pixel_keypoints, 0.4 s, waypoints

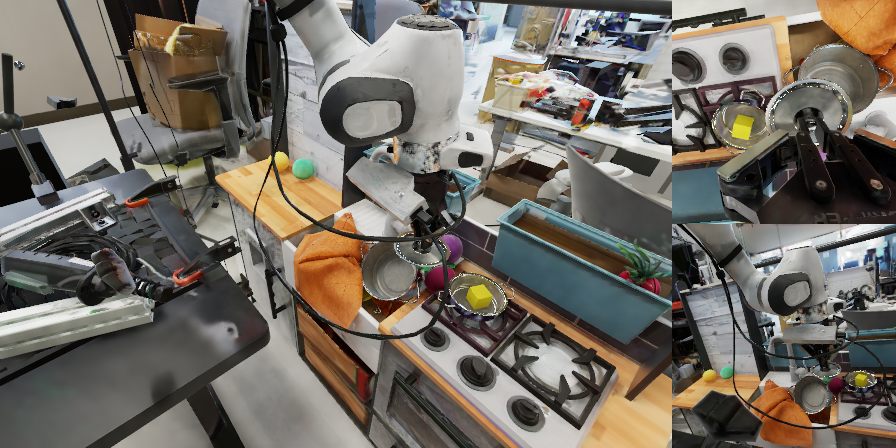R 154 28 598, 16 73 67, -52 -51 68, 16. Camera 633, 1 -80 -60

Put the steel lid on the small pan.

R637470464635557473627545458
